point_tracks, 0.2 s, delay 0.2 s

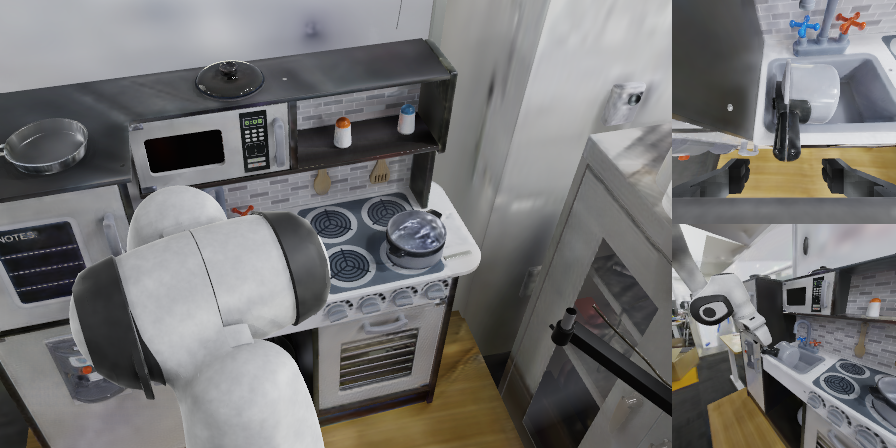R -248 154 1154, -18 40 90, 96 -12 24, 63. Camera 991, 2 -72 -69
0: (194.4, 290.3, 1.046)
1: (171.5, 315.1, 1.144)
2: (219.2, 307.7, 1.164)

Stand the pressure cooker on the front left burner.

0: (195.1, 295.2, 1.079)
1: (172.9, 318.5, 1.177)
2: (220.1, 311.4, 1.197)
